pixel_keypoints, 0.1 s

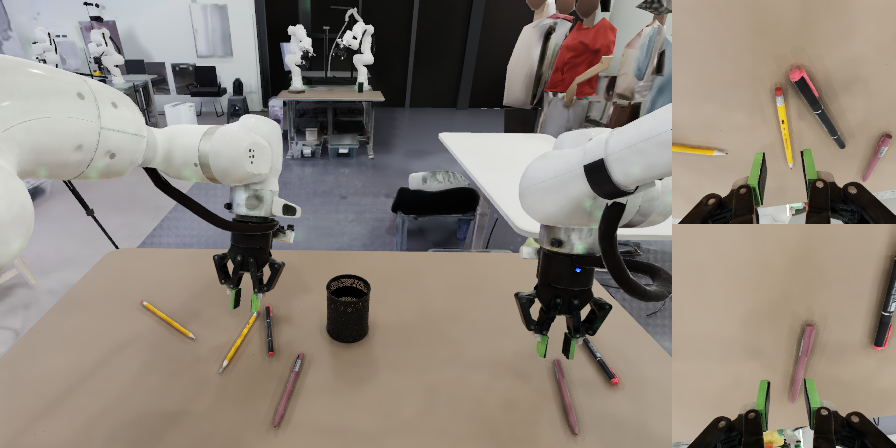R 357 203 630, -3 98 19, 99 6 -14, 30. L -173 152 735, -10 99 6, 97 11 -20, 31. Camera 535, 1 -89 -47

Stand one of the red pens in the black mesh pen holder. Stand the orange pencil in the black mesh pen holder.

R739581525709683509746693501 L415524501423621499397614500
